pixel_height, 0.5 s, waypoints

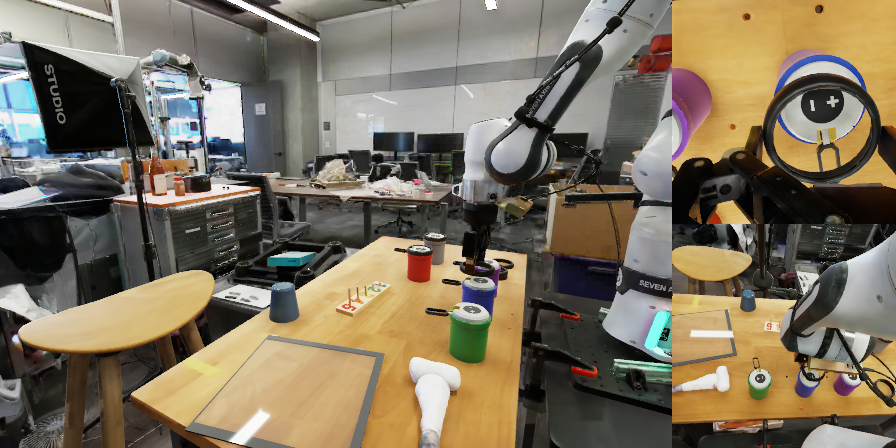R 336 299 788, 0 100 -1, -60 -1 -80, 79. Camera 426, 0 23 97, 100 1 0

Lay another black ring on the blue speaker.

R478275112501503500461
